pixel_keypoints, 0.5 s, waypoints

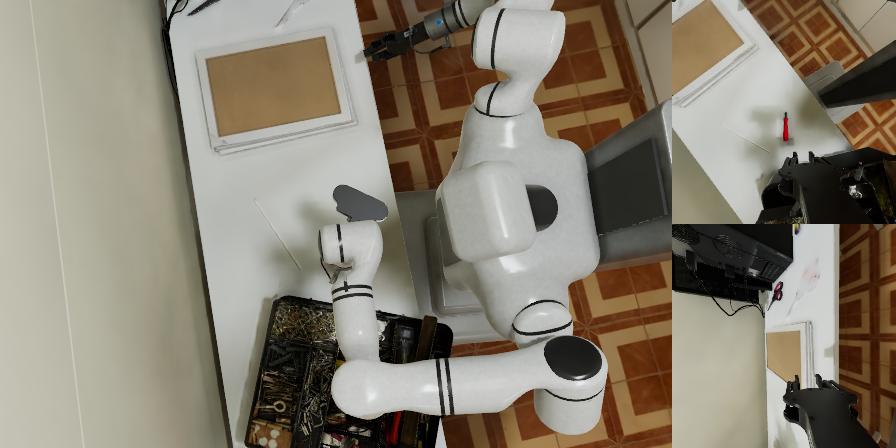R 86 -386 1286, -83 26 49, 52 2 86, 36. L 18 77 1148, 1 15 99, 90 43 -7, 26. Camera 1301, 0 -15 -99

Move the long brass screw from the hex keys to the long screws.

R585215500531242498544254502 L499620453510628458491617458
